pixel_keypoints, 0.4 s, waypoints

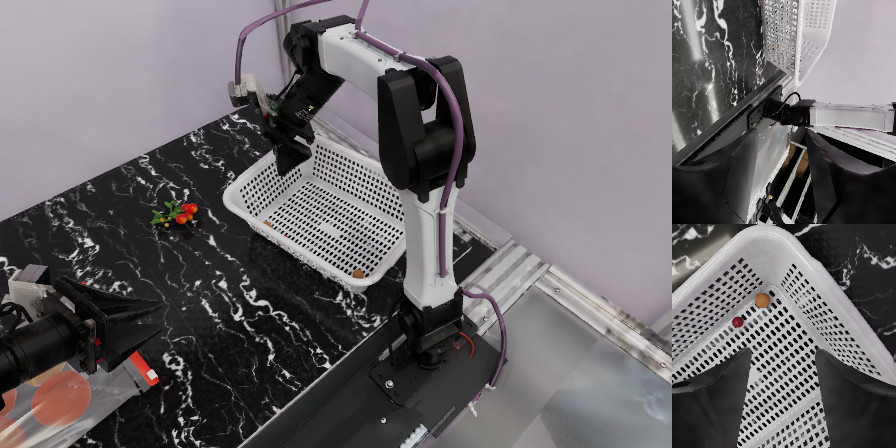R -107 -121 794, -65 59 47, -24 -75 62, 52. L -247 121 564, 53 -29 80, 24 -85 -47, 40. Camera 698, 0 -64 -77

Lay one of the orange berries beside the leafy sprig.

R497361549460445540450410530 L217714500314610498312665502
